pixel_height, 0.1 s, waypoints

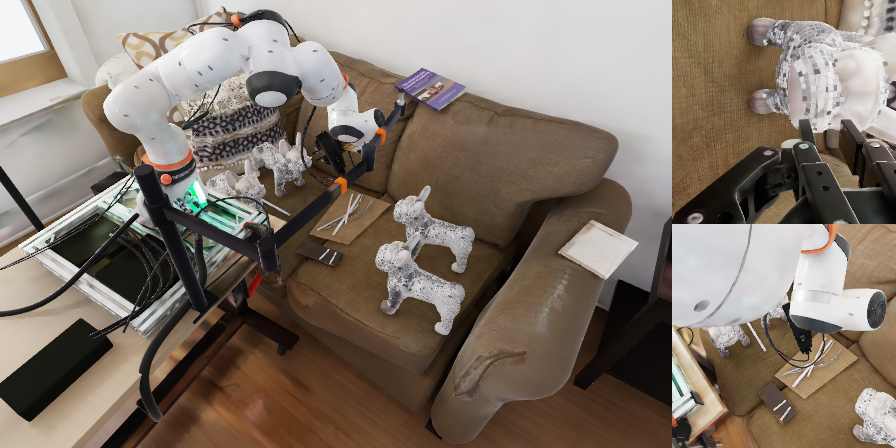R -67 901 1254, -61 69 39, -50 -72 49, 25. Camera 1138, 0 71 70, 100 0 0

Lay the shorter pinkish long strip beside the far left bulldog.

R319154246501502502499
